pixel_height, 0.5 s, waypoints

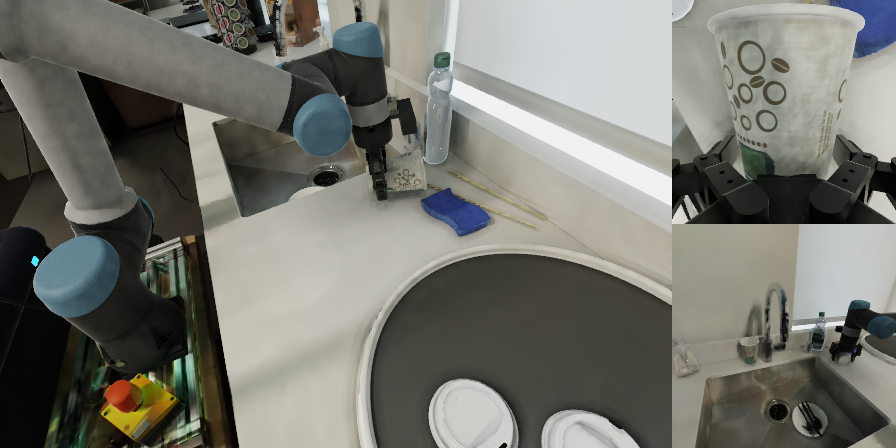R 35 437 571, 8 100 0, -4 0 -100, 85. Camera 627, -10 69 72, 99 14 0

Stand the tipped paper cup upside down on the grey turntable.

R381184189500500500477
